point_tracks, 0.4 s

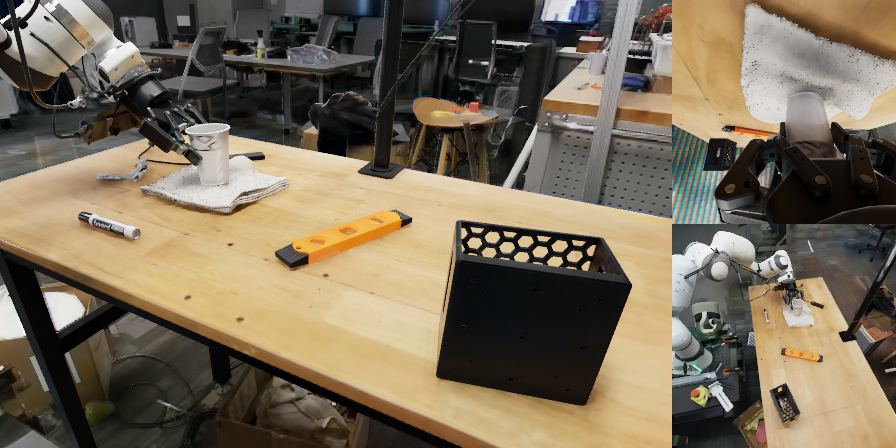R -233 -124 805, 71 69 13, 25 -42 87, 61. Camera 327, 3 -89 -45
0: (153.8, 105.8, 0.789)
1: (193.4, 161.0, 0.769)
2: (216.2, 148.2, 0.840)

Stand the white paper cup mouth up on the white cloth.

0: (155.3, 111.1, 0.794)
1: (191.4, 168.9, 0.765)
2: (220.4, 150.6, 0.859)
